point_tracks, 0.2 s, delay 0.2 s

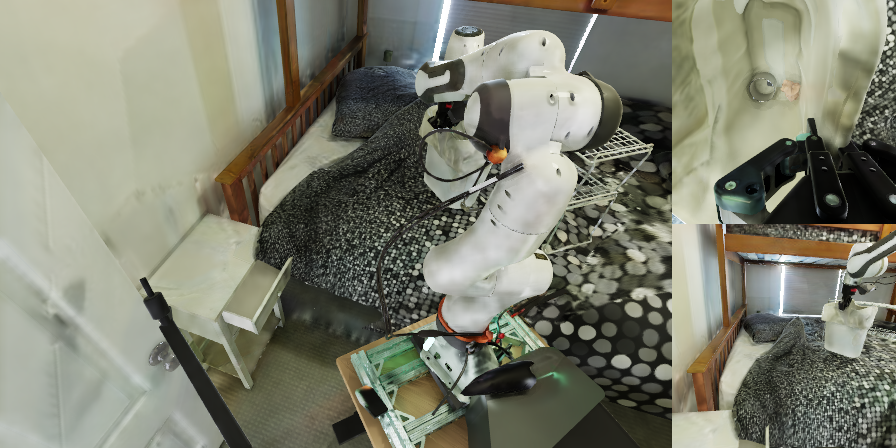R 350 -292 1181, 8 53 84, -92 36 -14, 7. Camera 970, 0 -69 -72
0: (450.5, 104.3, 1.080)
1: (447.2, 133.0, 1.183)
2: (439.9, 135.6, 1.179)

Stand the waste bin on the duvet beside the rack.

0: (450.9, 105.8, 1.075)
1: (446.4, 134.5, 1.178)
2: (440.9, 136.5, 1.175)
